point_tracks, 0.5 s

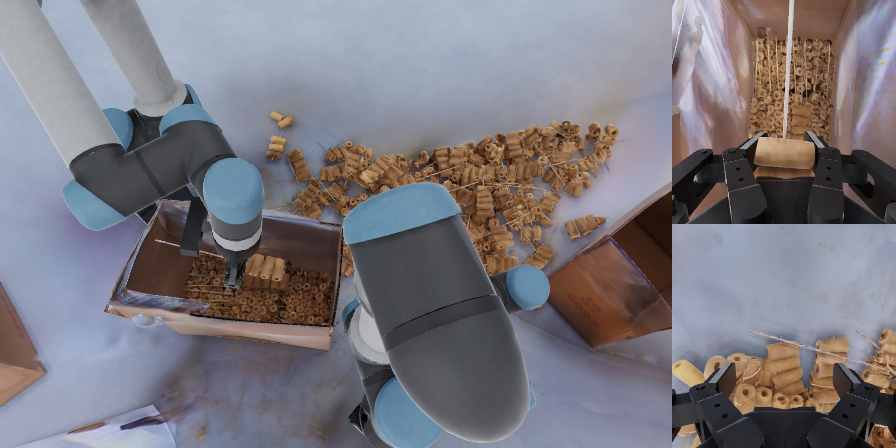R 285 203 1037, -17 33 93, -94 -34 -5, 85. L -181 73 828, -17 42 89, 7 -90 43, 36. Camera 1107, 0 -42 -91
0: (482.5, 302.1, 0.926)
1: (478.6, 318.1, 1.040)
2: (437.1, 303.4, 1.035)
10: (237.5, 237.7, 0.721)
11: (241.7, 248.9, 0.840)
12: (236.6, 277.1, 0.816)

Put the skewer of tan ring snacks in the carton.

0: (482.4, 302.1, 0.926)
1: (478.6, 318.1, 1.040)
2: (437.1, 303.4, 1.035)
10: (254.9, 278.3, 0.874)
11: (253.1, 287.3, 0.990)
12: (249.8, 311.5, 0.961)
